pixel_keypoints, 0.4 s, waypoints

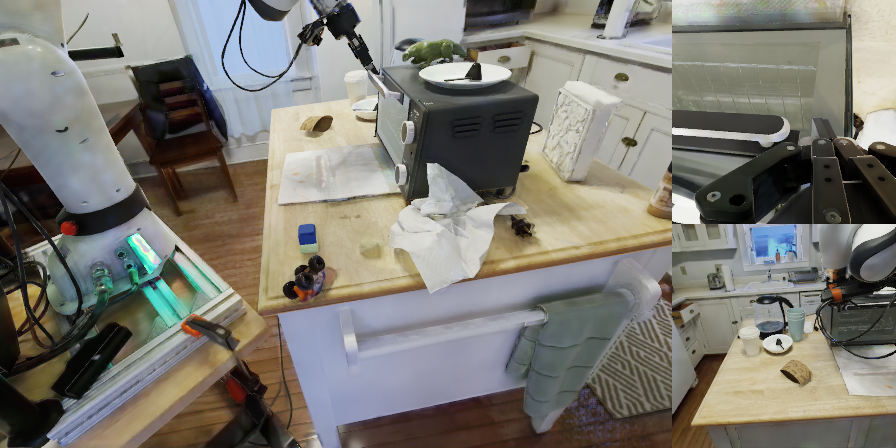R 97 -383 832, 58 74 34, 3 -44 90, 0. Camera 404, -9 -79 -60

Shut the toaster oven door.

R515214509540280504539280512
